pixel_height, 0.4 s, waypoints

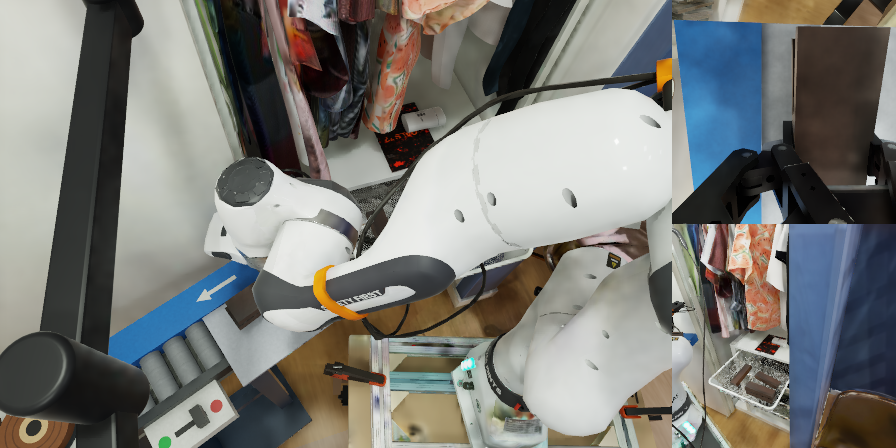R -99 778 277, 2 100 0, 61 -1 -79, 46. Camera 968, 0 89 45, 100 0 0

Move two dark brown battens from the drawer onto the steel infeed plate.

R277292152501503502460
